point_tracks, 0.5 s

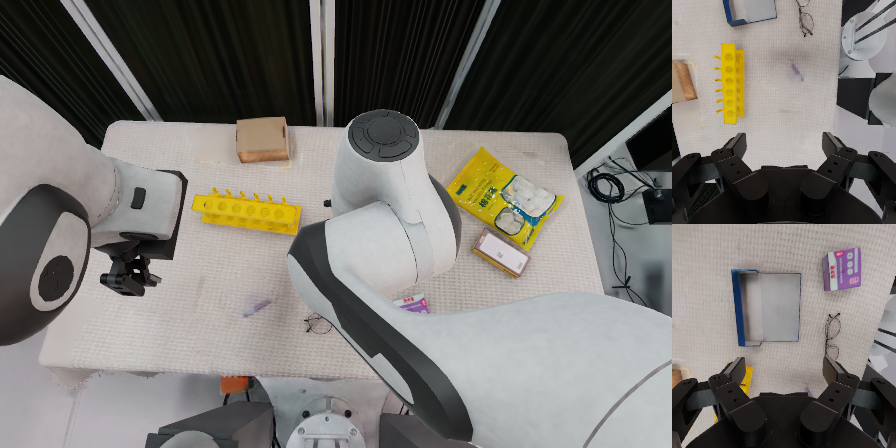R 27 28 683, -6 35 93, 9 93 -35, 85. L -245 32 541, -1 32 95, -6 95 -32, 85. Camera 834, 2 -35 -94
0: (359.4, 214.5, 0.570)
1: (348.5, 212.6, 0.701)
2: (355.1, 269.4, 0.664)
10: (113.9, 218.3, 0.427)
11: (151.6, 284.7, 0.525)
12: (166.8, 211.6, 0.558)

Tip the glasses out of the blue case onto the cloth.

0: (362.5, 217.4, 0.565)
1: (353.7, 215.2, 0.696)
2: (360.1, 272.6, 0.659)
